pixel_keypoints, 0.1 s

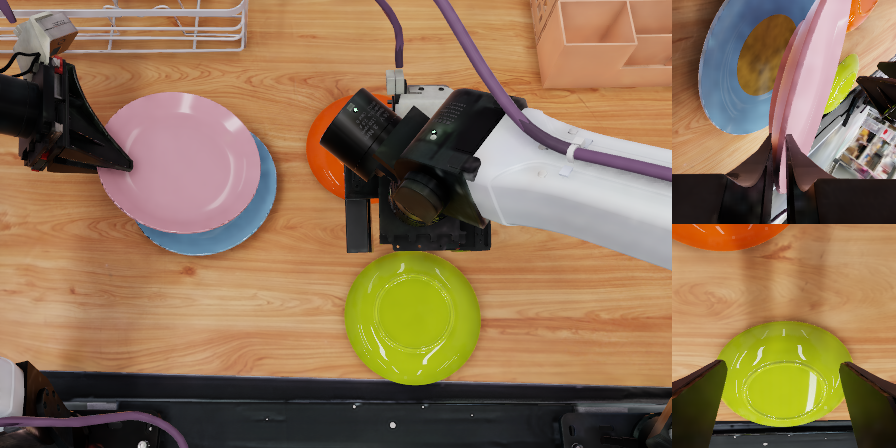R 79 15 668, 3 6 100, 100 -1 -3, 84. L -234 -69 674, 74 13 66, 65 -36 -66, 4. Camera 698, -1 -35 -94

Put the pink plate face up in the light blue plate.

R586515502525525502623523502 L171377514298396500292408497
